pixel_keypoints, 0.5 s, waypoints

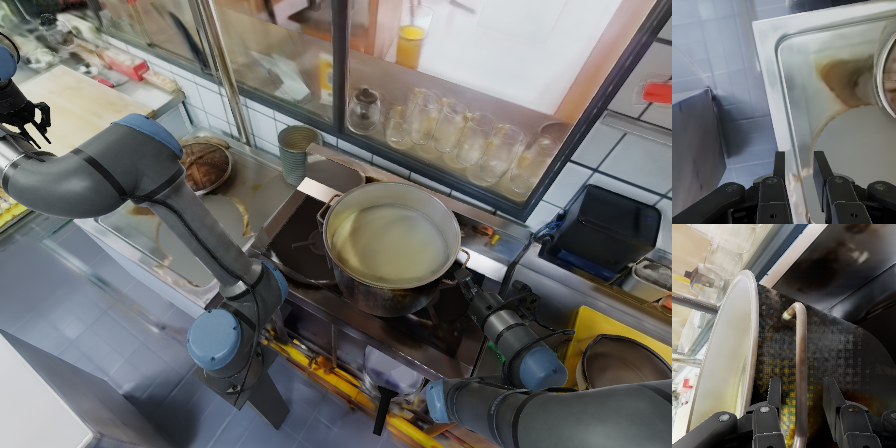R 302 125 904, -22 -48 85, 48 71 52, 30. L -787 -220 969, 0 59 80, 67 -60 44, 21. Camera 1006, 0 -59 -81

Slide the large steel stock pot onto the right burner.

R648622499618565501623581497 L175319500214372498202382502
